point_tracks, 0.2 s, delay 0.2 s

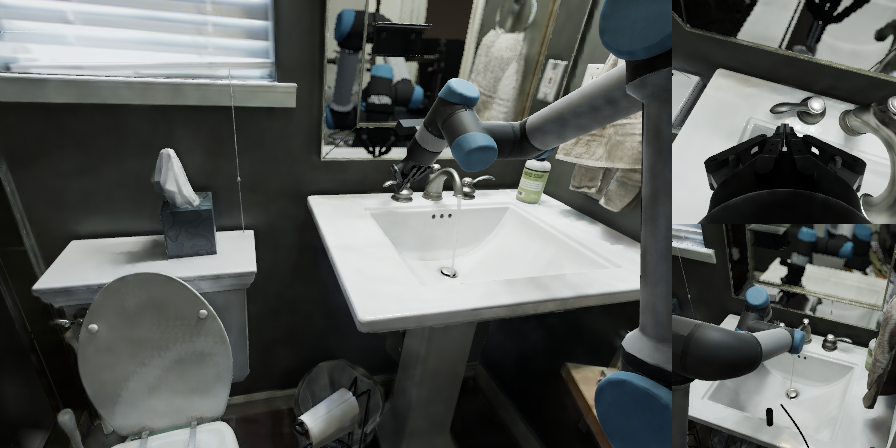R 174 -104 961, -29 58 76, 87 -17 47, 1. Camera 512, 5 -90 -44
0: (422.5, 152.2, 0.870)
1: (398.0, 185.5, 0.956)
2: (404.2, 184.6, 0.966)

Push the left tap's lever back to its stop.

0: (417.5, 156.3, 0.883)
1: (394.0, 188.7, 0.970)
2: (399.9, 187.8, 0.979)
